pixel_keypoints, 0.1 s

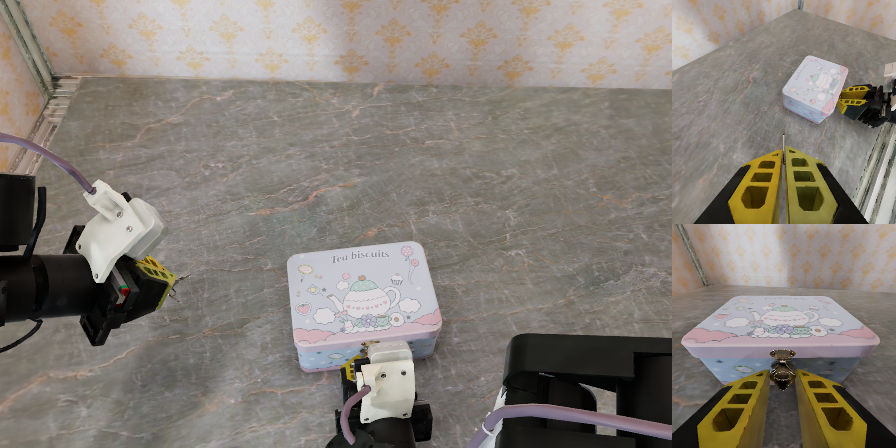R 42 163 703, -11 -61 79, 99 -11 5, 22. L -180 58 630, 64 2 76, 59 62 -51, 0. Camera 697, -2 -62 -78

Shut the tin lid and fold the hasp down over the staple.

R563854499525719497557711498 L214594500332591502326575498
